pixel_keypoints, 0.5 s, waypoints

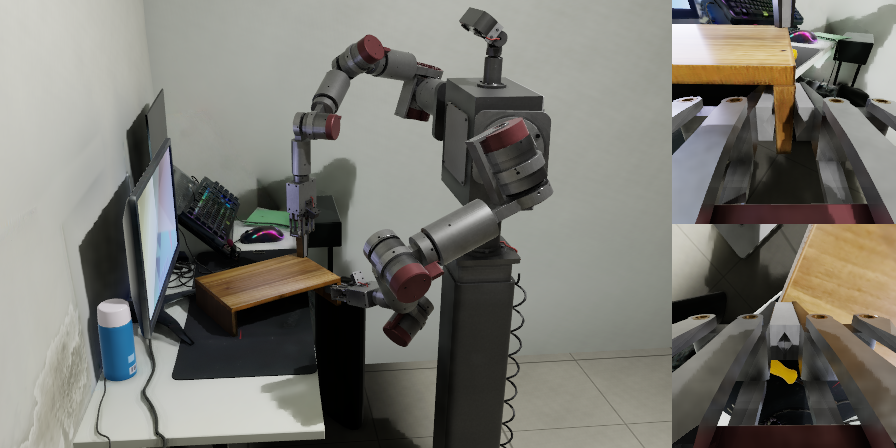R -91 73 2027, 0 94 34, -53 29 -80, 0. L -7 163 1929, -55 -3 84, 82 -20 53, 13. Camera 856, 0 -94 -34

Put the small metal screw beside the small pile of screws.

R466472498467532499466537498 L524602500501593498494595502
